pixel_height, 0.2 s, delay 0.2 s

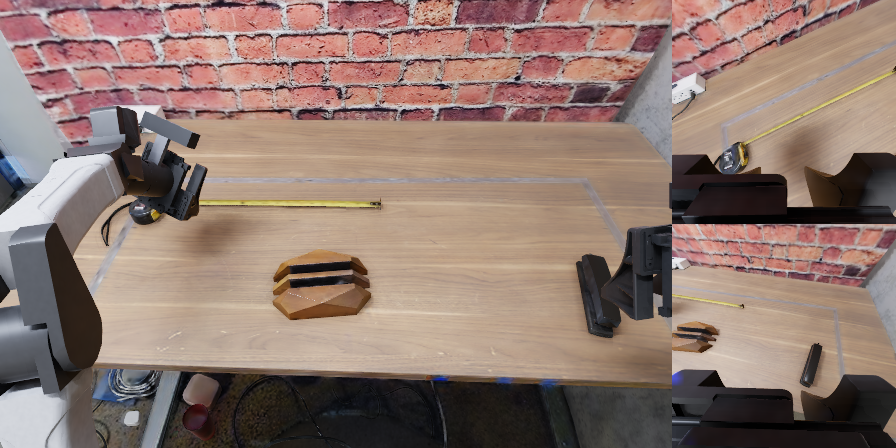R 364 426 284, -11 64 76, 99 0 14, 59. L -307 520 551, 18 70 70, 89 19 -41, 65. Camera 624, -1 72 69, 100 2 0

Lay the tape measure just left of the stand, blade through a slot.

R633292198500500500499 L160206084506476485506
